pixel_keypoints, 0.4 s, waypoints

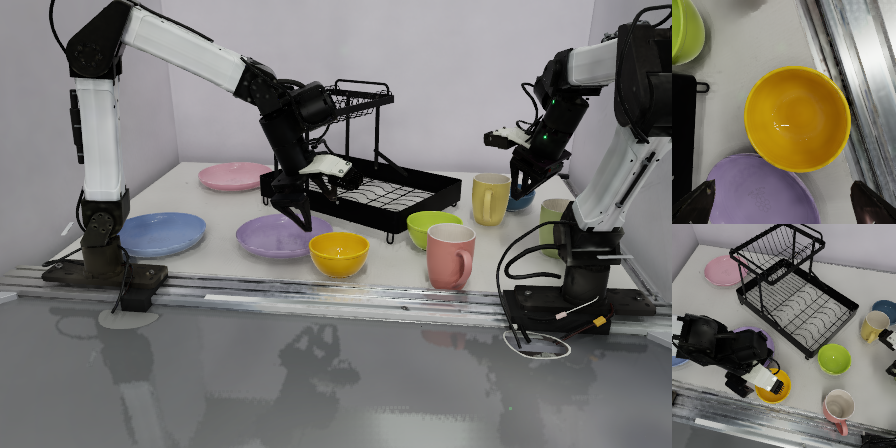R 347 -63 1081, -23 75 62, -71 31 -63, 37. L -30 -26 1046, 37 80 47, -46 60 -66, 94. Camera 498, 0 -92 -38

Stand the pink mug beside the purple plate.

R714369500691445498678455502 L542392505567500450586464478
